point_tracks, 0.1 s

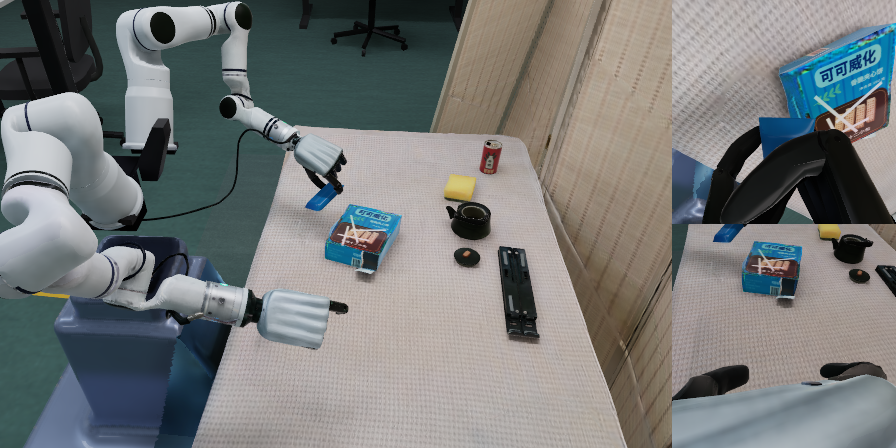R -30 149 928, 29 -7 96, 95 12 -28, 58, tips -13 88 133, -21 136 149, -28 76 93, -40 83 74, -56 82 64. L -9 -83 1323, 14 89 42, 71 20 -67, 36, tips 22 92 123, 39 121 144, 35 79 83, 45 82 66, 66 81 64. Camera 854, 0 -79 -62
0: (292.7, 328.7, 0.813)
1: (296.8, 307.3, 0.939)
2: (340.1, 314.7, 0.917)
3: (-0.013, 0.088, 0.133)
4: (-0.021, 0.136, 0.149)
5: (-0.028, 0.076, 0.093)
6: (-0.040, 0.083, 0.074)
7: (-0.056, 0.082, 0.064)
10: (324.7, 142.9, 1.272)
11: (340.4, 192.0, 1.304)
12: (324.2, 188.2, 1.342)
13: (0.022, 0.092, 0.123)
14: (0.039, 0.121, 0.144)
15: (0.035, 0.079, 0.083)
16: (0.045, 0.082, 0.066)
17: (0.066, 0.081, 0.064)

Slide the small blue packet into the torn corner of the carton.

0: (303.9, 318.7, 0.844)
1: (305.4, 293.4, 0.967)
2: (345.8, 303.6, 0.950)
10: (325.1, 142.2, 1.255)
11: (339.9, 189.9, 1.297)
12: (334.5, 188.9, 1.311)
